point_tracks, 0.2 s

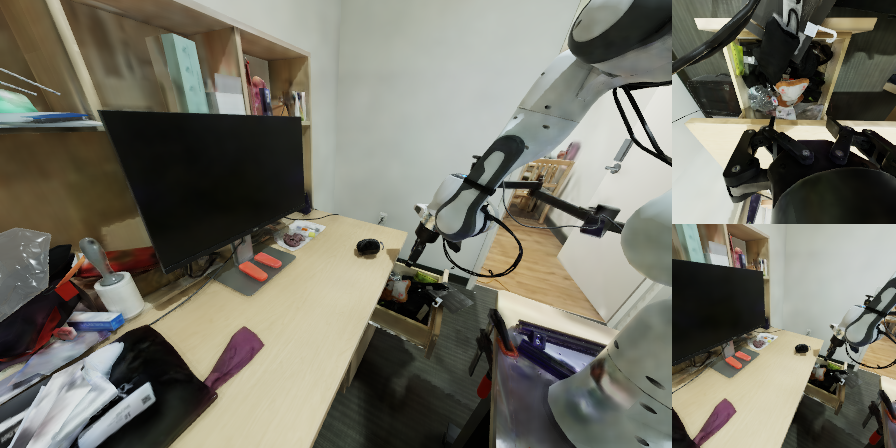R 277 131 811, -23 77 59, -49 44 -76, 88. Camera 520, 4 -89 -45
0: (425.5, 235.2, 0.739)
1: (413.4, 251.3, 0.851)
2: (406.8, 267.5, 0.770)

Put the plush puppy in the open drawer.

0: (428.0, 231.4, 0.730)
1: (415.3, 248.3, 0.842)
2: (409.2, 264.4, 0.760)
